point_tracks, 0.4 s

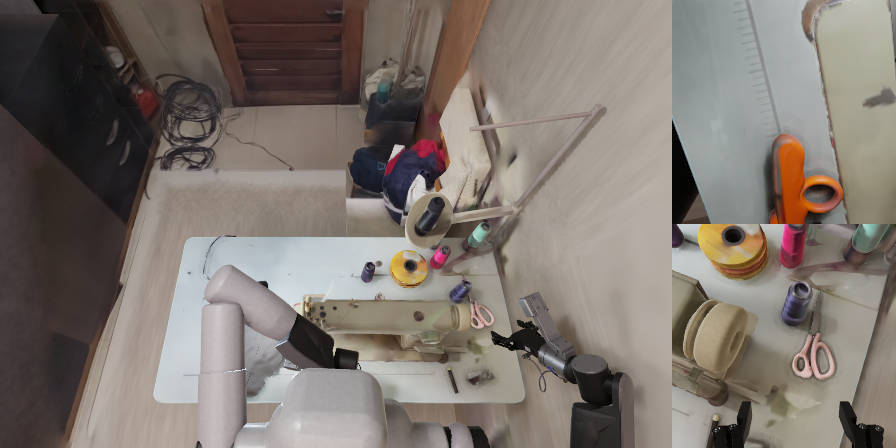R 445 273 973, -18 -8 98, 93 -33 15, 70. L 28 457 1114, 10 49 87, 20 -86 47, 43. Camera 1215, 1 -48 -88
0: (541.9, 348.5, 0.855)
1: (493.2, 336.4, 0.966)
2: (523.6, 323.5, 0.980)
10: (342.2, 372.7, 1.010)
11: (347.4, 367.6, 1.128)
12: (343.5, 390.1, 1.099)

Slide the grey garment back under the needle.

10: (342.2, 372.5, 1.002)
11: (347.6, 366.5, 1.121)
12: (343.4, 390.9, 1.090)
